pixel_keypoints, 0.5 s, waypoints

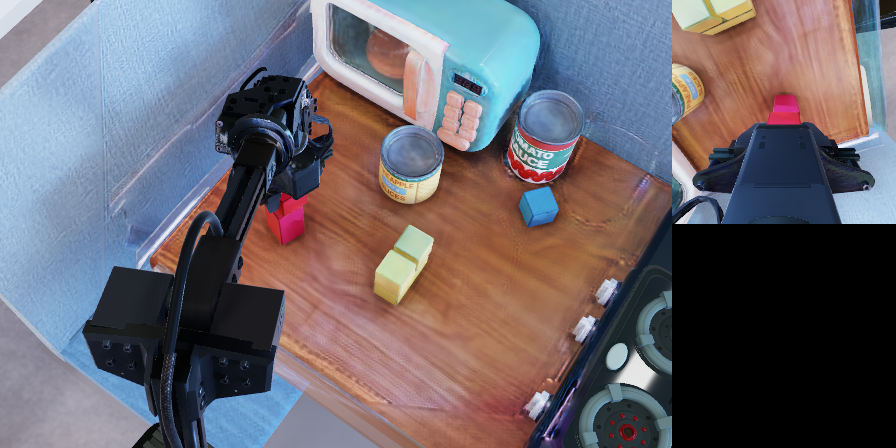R -46 -31 857, -1 46 89, -82 51 -27, 29. Camera 848, 0 -44 -90

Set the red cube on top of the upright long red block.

R440348503454443499437459508
